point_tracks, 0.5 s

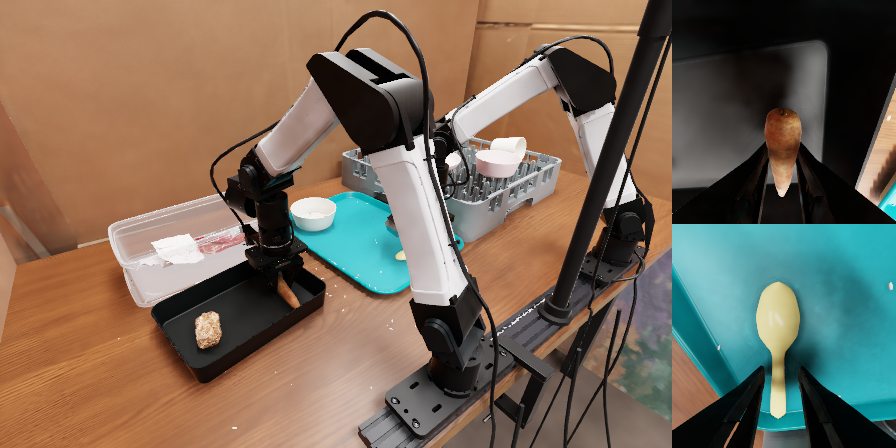R 205 47 823, 1 87 50, -49 -43 76, 32. L -109 122 693, 1 87 49, 80 -30 52, 27. Camera 475, -1 -87 -50
0: (430.0, 197.7, 0.763)
1: (431.2, 249.5, 0.803)
2: (416.1, 238.9, 0.843)
10: (274.9, 233.6, 0.634)
11: (291.0, 281.1, 0.705)
12: (270.1, 290.4, 0.681)

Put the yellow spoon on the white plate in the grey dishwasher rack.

0: (429.6, 200.6, 0.768)
1: (431.7, 252.1, 0.806)
2: (416.8, 241.5, 0.847)
10: (274.9, 233.8, 0.634)
11: (285.2, 283.8, 0.698)
12: (276.2, 287.8, 0.688)
